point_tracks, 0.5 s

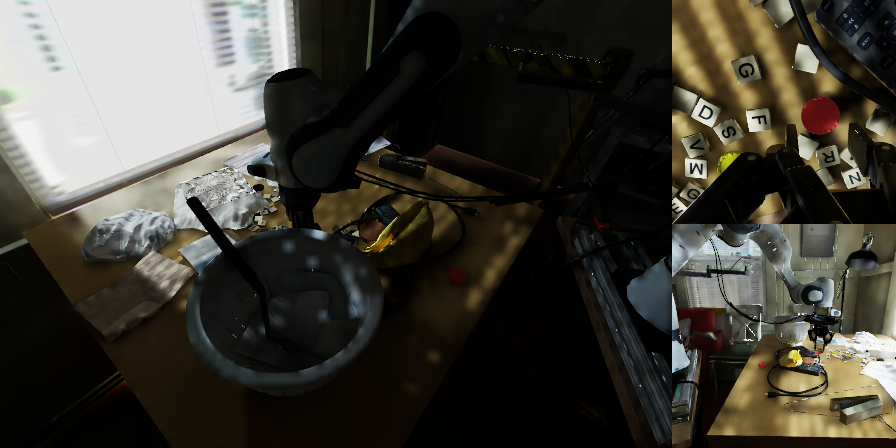R -68 42 712, 0 77 64, 45 57 -68, 42. Camera 530, 1 -76 -65
0: (300.1, 197.8, 0.635)
1: (298.7, 235.0, 0.734)
2: (309.7, 252.8, 0.691)

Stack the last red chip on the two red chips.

0: (304.5, 197.3, 0.638)
1: (302.8, 233.5, 0.738)
2: (312.5, 252.1, 0.695)
